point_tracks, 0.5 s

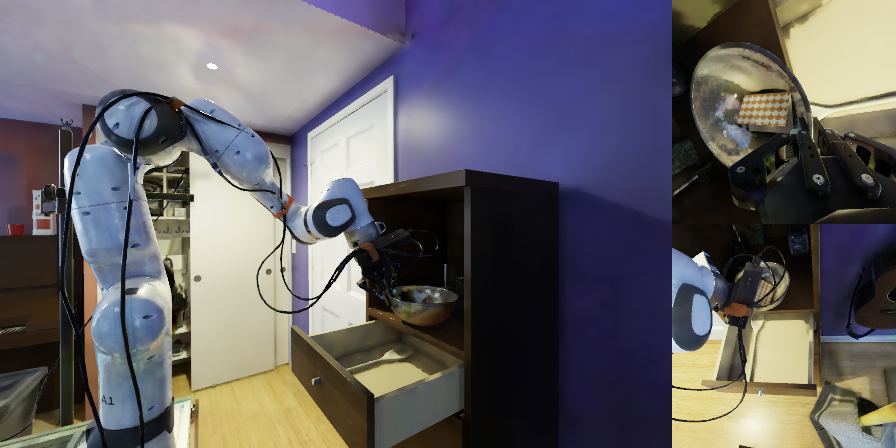R 145 204 726, 39 92 8, -90 40 -18, 10. Camera 493, 0 -100 0
0: (373.0, 259.6, 0.716)
1: (395.0, 297.6, 0.728)
2: (385.3, 302.7, 0.723)

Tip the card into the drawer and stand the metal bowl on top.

0: (373.8, 259.0, 0.716)
1: (394.7, 297.6, 0.728)
2: (388.2, 301.1, 0.724)
